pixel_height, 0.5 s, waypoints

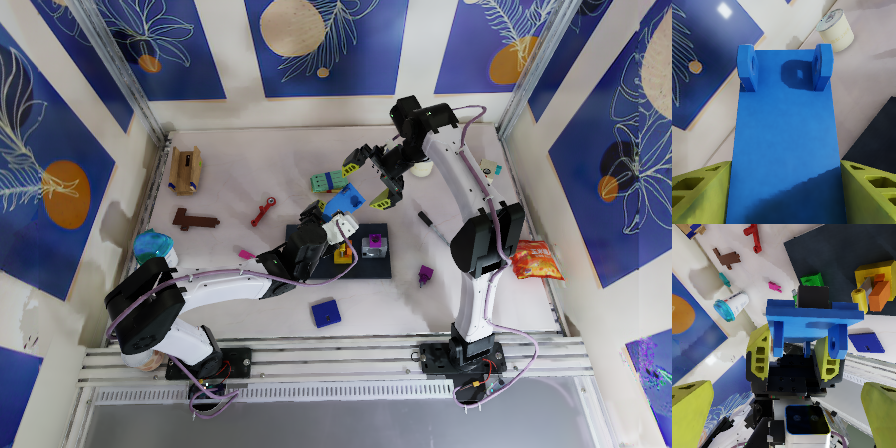R 41 695 502, -72 67 -16, 66 62 -42, 89. L -25 770 476, 35 31 88, 63 62 -47, 60. Camera 949, -2 86 51, 100 2 0

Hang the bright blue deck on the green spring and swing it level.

R354191244497499501499 L332211202505499493459
